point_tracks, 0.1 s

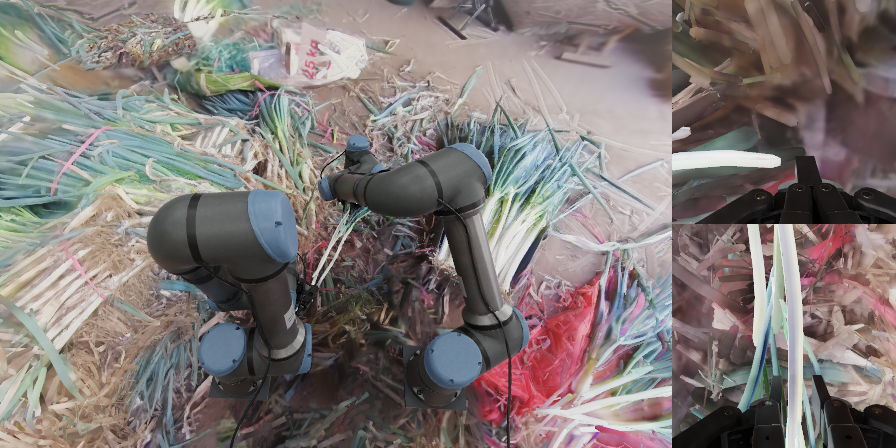R 47 -56 1379, -9 69 72, -87 -41 28, 22. L -147 297 1168, 0 71 71, -46 63 -63, 1. Camera 1244, -1 -55 -83
0: (351.7, 186.5, 1.293)
1: (352.7, 211.9, 1.373)
2: (343.3, 207.7, 1.385)
10: (288.3, 292.5, 1.084)
11: (290.2, 315.3, 1.162)
12: (293.5, 310.5, 1.175)

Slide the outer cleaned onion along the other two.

0: (351.6, 187.5, 1.297)
1: (352.7, 212.8, 1.378)
2: (343.3, 208.5, 1.390)
10: (288.6, 294.3, 1.087)
11: (290.6, 316.8, 1.166)
12: (293.8, 312.0, 1.179)
